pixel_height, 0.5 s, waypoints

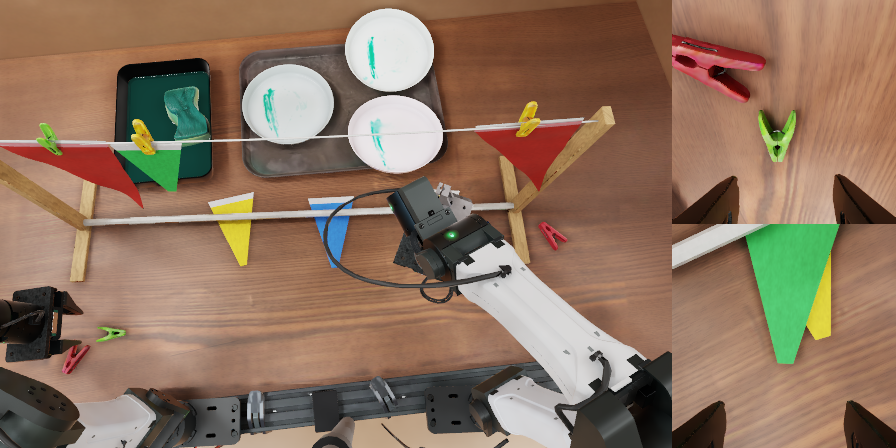R 153 761 204, 9 96 27, 93 1 -36, 53. L -422 776 84, 23 97 3, -9 -1 100, 44. Camera 853, 0 95 32, 100 0 0

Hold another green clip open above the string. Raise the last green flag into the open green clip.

R428253091500501499501 L077330074498499498501
